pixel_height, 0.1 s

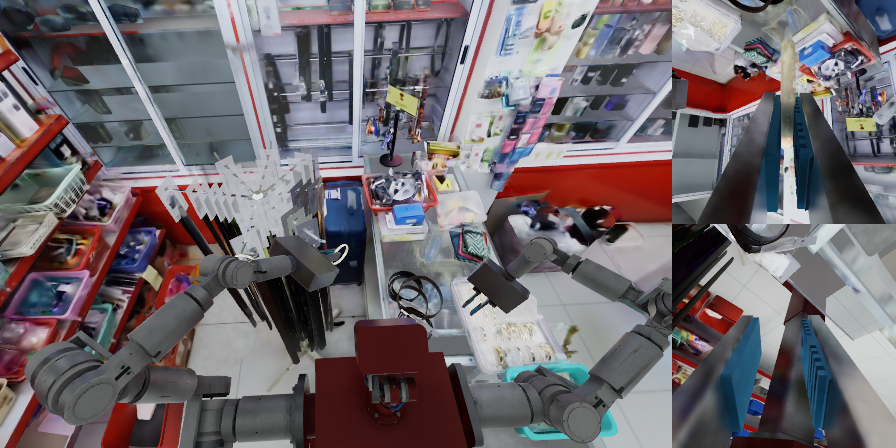R 403 938 419, -44 88 -17, 68 20 -71, 22. L -26 668 449, 54 63 56, -71 -1 70, 6. Camera 1311, -2 77 64, 100 3 0

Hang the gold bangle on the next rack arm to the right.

R480310334509482490501 L327252644500500500494
